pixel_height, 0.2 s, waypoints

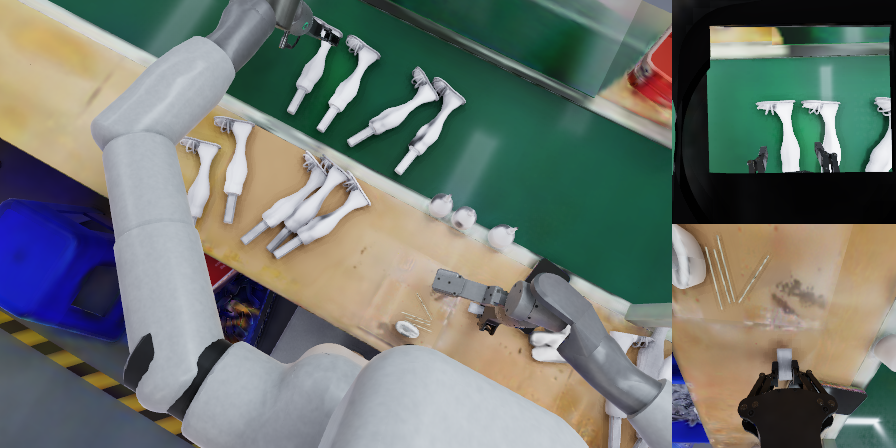R 302 936 11, 0 100 -1, 36 1 93, 19. L -41 848 584, 19 90 39, 90 0 -43, 72. Camera 962, 0 98 20, 100 0 0

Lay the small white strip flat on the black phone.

R487309048501500500494 L316034114500500500501
